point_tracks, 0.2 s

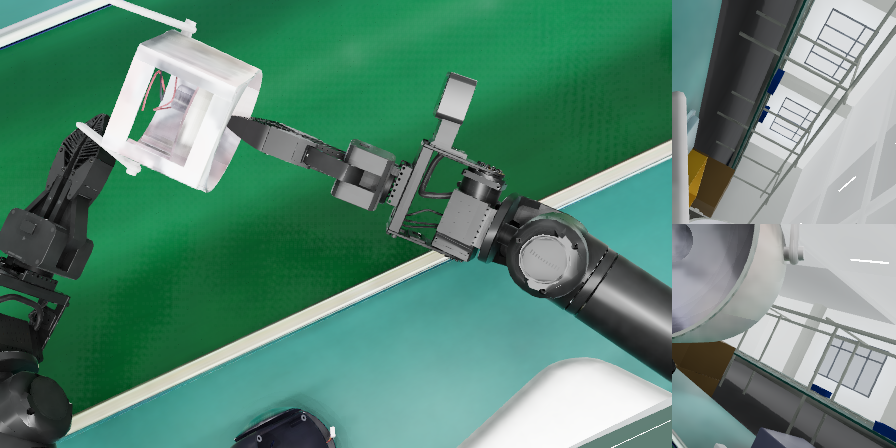R -100 -102 851, -93 -37 0, 8 -18 98, 4. L -248 -105 887, 40 -91 12, 79 27 -54, 0. Camera 1055, 0 -26 -97
0: (347.2, 167.3, 0.850)
1: (235.4, 124.3, 0.839)
2: (239.9, 122.9, 0.862)
10: (52.6, 228.2, 0.872)
11: (108.1, 127.0, 0.881)
12: (96.0, 123.1, 0.892)

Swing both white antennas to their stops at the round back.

0: (347.6, 167.2, 0.851)
1: (236.4, 124.0, 0.842)
2: (240.1, 122.9, 0.862)
10: (47.6, 227.6, 0.869)
11: (102.9, 125.8, 0.877)
12: (90.8, 121.9, 0.888)
